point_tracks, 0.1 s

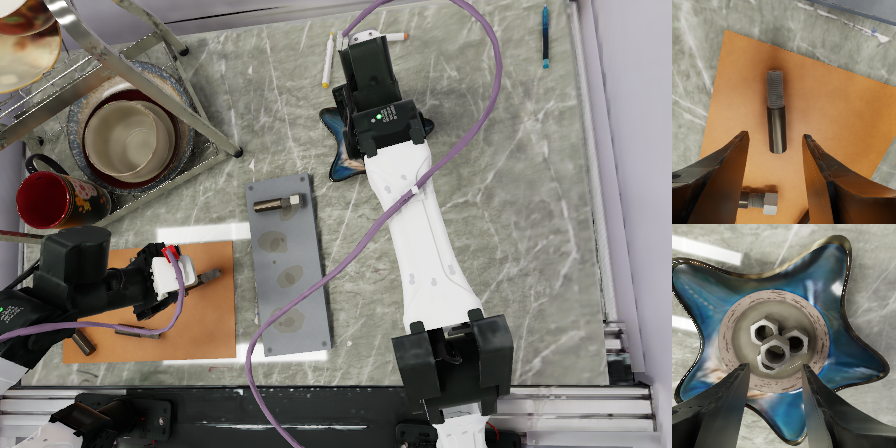R 64 -167 650, -2 -40 91, 94 -31 -12, 44. L -270 98 662, 60 -7 80, 35 92 -18, 45. Camera 707, -14 -10 -98
0: (382.9, 140.2, 0.540)
1: (356.0, 132.1, 0.654)
2: (391.9, 119.3, 0.646)
10: (105.3, 295.6, 0.567)
11: (185.3, 298.3, 0.657)
12: (175.2, 263.0, 0.668)

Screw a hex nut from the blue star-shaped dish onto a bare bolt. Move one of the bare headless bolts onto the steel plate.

0: (382.9, 140.2, 0.540)
1: (355.9, 132.2, 0.654)
2: (392.1, 119.3, 0.646)
10: (102.9, 302.4, 0.580)
11: (181.5, 302.0, 0.672)
12: (169.9, 267.7, 0.683)
